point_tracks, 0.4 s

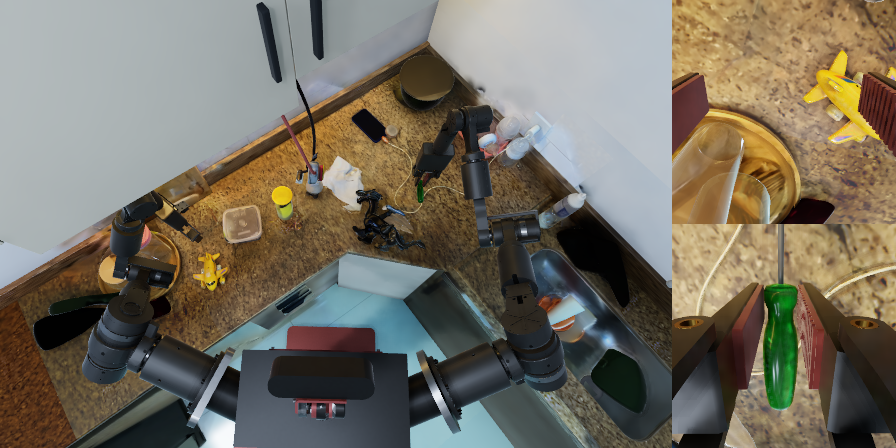R 297 -148 1353, -5 35 94, 100 5 3, 20. L -459 23 1206, 4 34 94, 78 58 -24, 84. Camera 1294, 0 -33 -94
0: (429.9, 165.2, 1.241)
1: (415.0, 181.7, 1.352)
2: (426.2, 182.2, 1.353)
10: (172.9, 217.8, 1.093)
11: (201.3, 241.1, 1.194)
12: (178.3, 221.7, 1.219)

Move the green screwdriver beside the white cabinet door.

0: (418.6, 162.3, 1.165)
1: (398.3, 179.8, 1.269)
2: (403.8, 180.6, 1.275)
10: (201.6, 215.7, 1.075)
11: (233.4, 234.4, 1.170)
12: (212.6, 224.1, 1.199)
